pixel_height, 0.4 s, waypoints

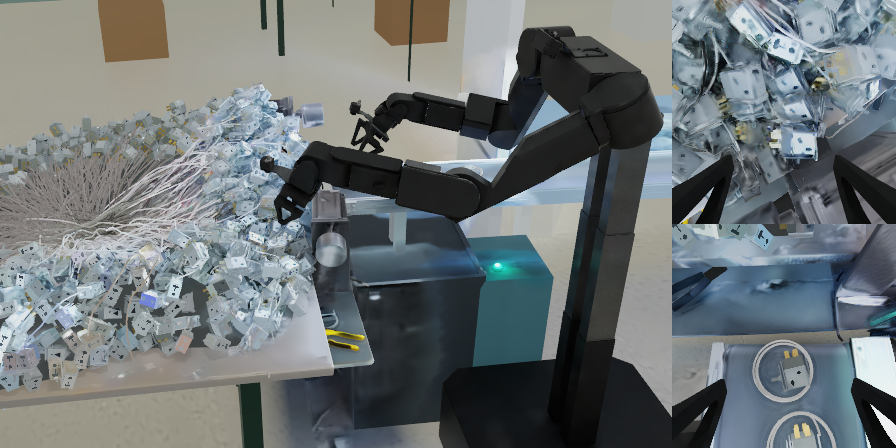R 62 960 2210, -66 75 -7, -12 -1 99, 99. L -106 883 1686, -36 88 31, 36 -18 92, 77. Camera 1031, 0 48 88, 100 0 0

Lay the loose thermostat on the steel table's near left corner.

R357149071500500500501 L287214131499502496499
